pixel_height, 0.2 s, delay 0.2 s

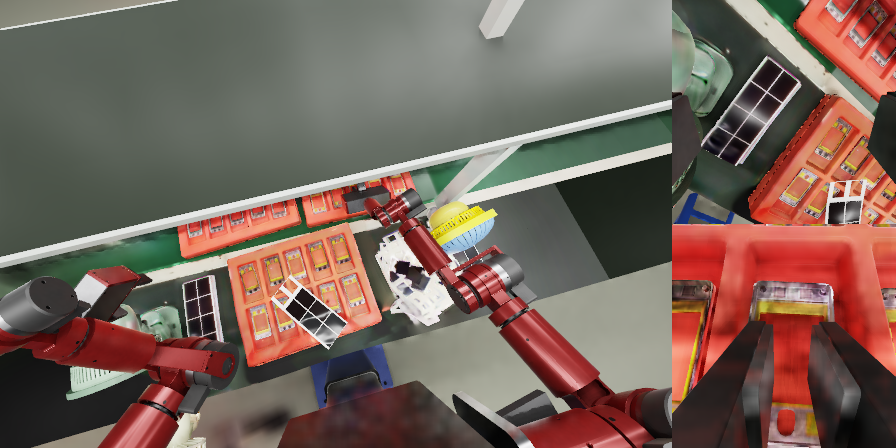R 80 871 414, -17 74 65, 97 0 25, 15. L -460 605 29, -8 96 26, 57 -17 81, 78. Camera 904, 0 95 31, 100 0 0

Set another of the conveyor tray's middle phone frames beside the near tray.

R358192022500500500498
